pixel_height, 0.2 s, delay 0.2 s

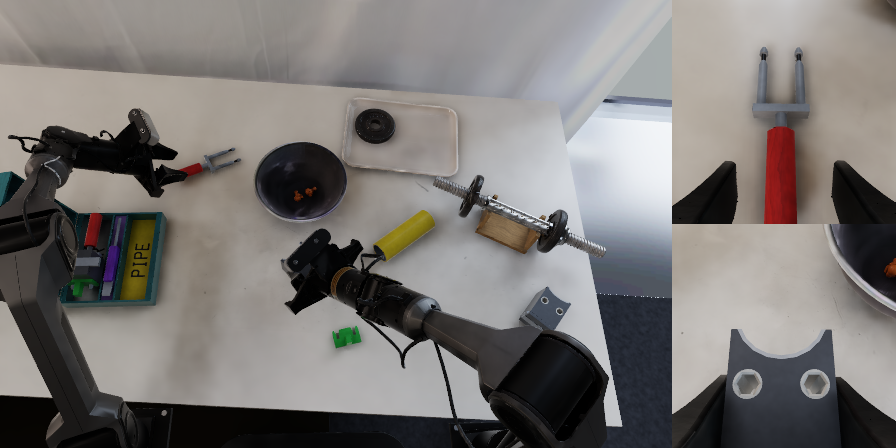R -20 781 279, -50 73 48, 70 1 72, 52. L -296 813 507, 63 70 33, 48 -2 -88, 51. Camera 867, 4 91 42, 100 -5 0

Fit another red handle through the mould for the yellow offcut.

R305266086500500500459 L188166030500500500501
